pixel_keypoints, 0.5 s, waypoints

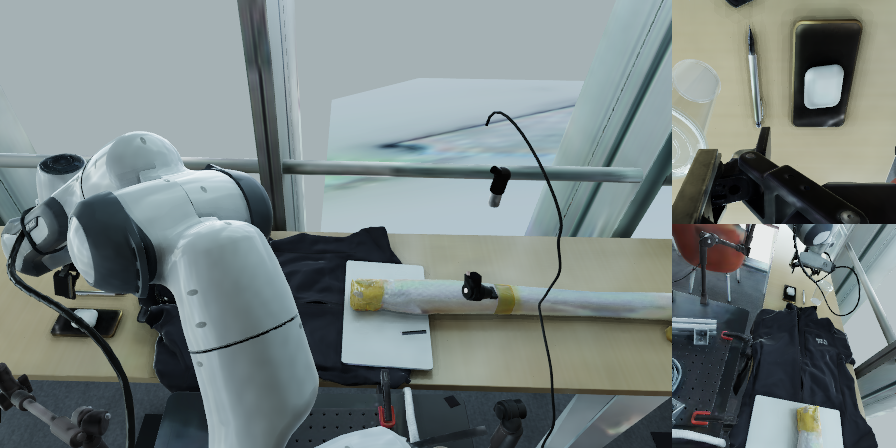R -561 125 1058, -27 67 69, -4 70 -71, 89. Camera 978, 0 -71 -70

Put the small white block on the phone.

R241537491257564489237619492
